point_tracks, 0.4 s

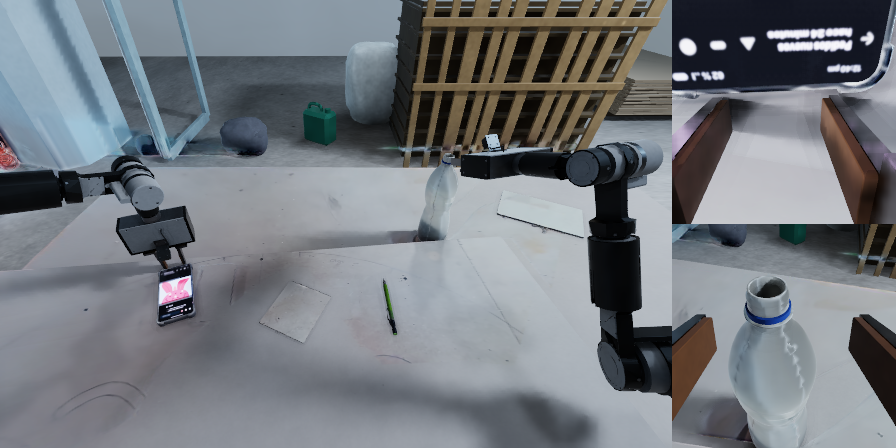R 309 -151 753, -22 -23 95, 97 -16 19, 56. L -421 101 833, -5 71 70, -93 22 -29, 38. Base. Head 0 39. Camera 621, 0 -77 -63
0: (503.9, 162.4, 0.640)
1: (452.7, 162.0, 0.746)
2: (481.5, 158.2, 0.761)
10: (158.6, 231.0, 0.748)
11: (162.1, 265.7, 0.825)
12: (186.2, 260.1, 0.841)
base: (0.000, 0.000, 0.000)
head: (0.000, 0.681)

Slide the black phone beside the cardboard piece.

0: (503.8, 162.5, 0.640)
1: (452.8, 162.0, 0.746)
2: (481.3, 158.2, 0.760)
10: (161.1, 234.3, 0.739)
11: (164.8, 270.1, 0.813)
12: (189.0, 265.3, 0.827)
head: (0.000, 0.679)
